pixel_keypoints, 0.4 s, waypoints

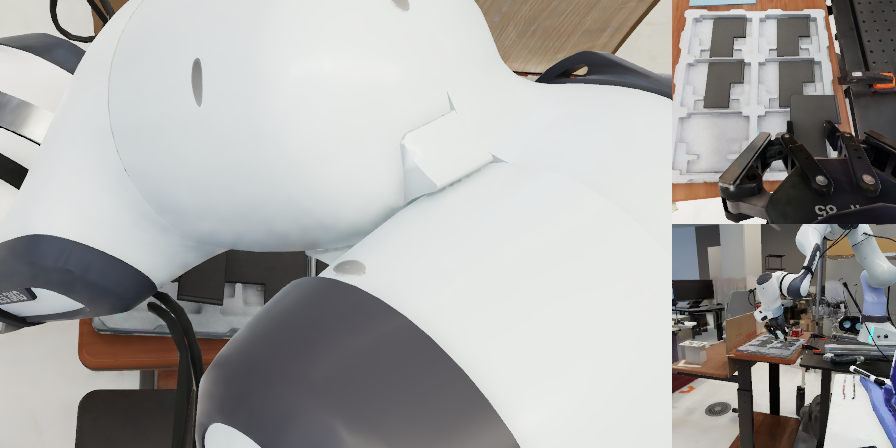R -155 23 819, 38 38 84, -1 91 -40, 43. Camera 851, 16 -39 -91

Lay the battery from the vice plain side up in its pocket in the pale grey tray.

R225465554322515527321547547
